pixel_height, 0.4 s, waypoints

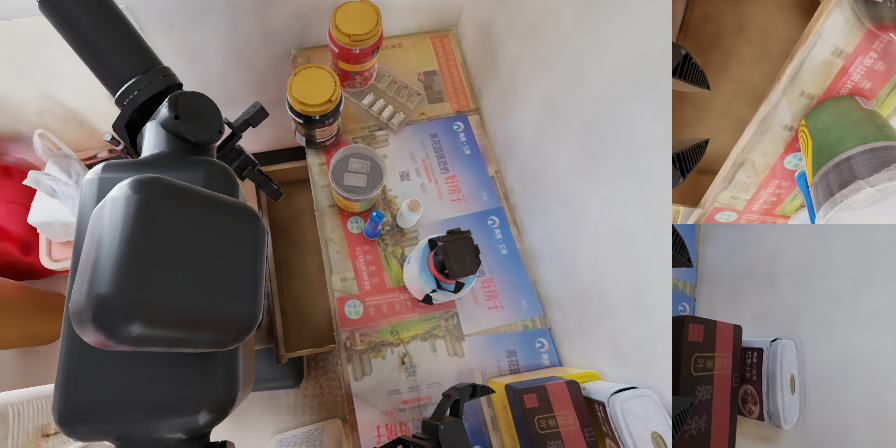R 279 679 -127, 93 28 25, 26 0 -96, 94. L -146 871 341, 58 75 -32, 42 -61 -67, 40. Camera 943, 0 96 29, 100 0 0

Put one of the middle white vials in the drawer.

R504381263502452498500 L317156160513498512493
